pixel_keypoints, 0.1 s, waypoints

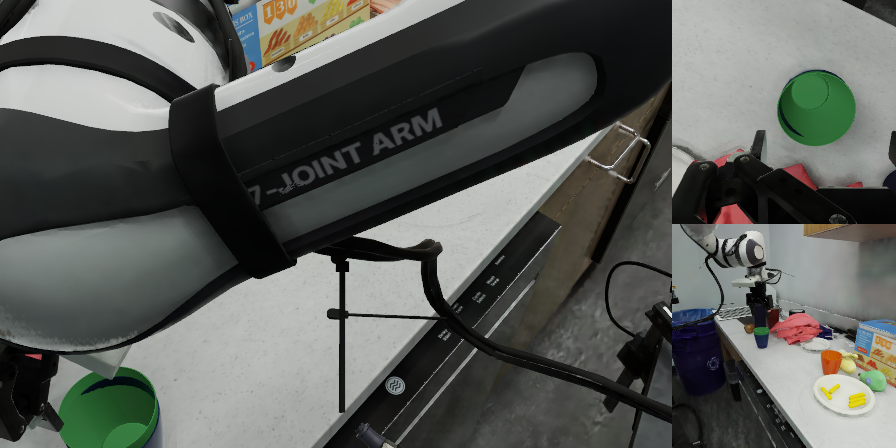R -183 105 504, 0 64 77, -30 73 -61, 88. Camera 612, 0 -65 -76

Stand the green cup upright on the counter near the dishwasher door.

R196570506287628504210817504
